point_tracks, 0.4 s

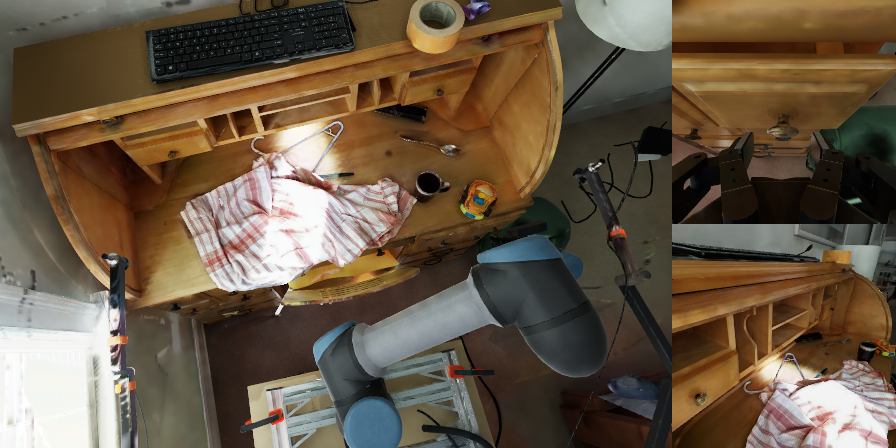R 543 39 1227, -16 -25 96, 97 -25 9, 52. Camera 1260, 0 -33 -94
0: (526.2, 247.4, 1.112)
1: (492.5, 238.7, 1.223)
2: (512.8, 233.2, 1.230)

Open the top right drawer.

0: (521.3, 244.5, 1.134)
1: (489.2, 236.1, 1.246)
2: (508.1, 231.0, 1.252)
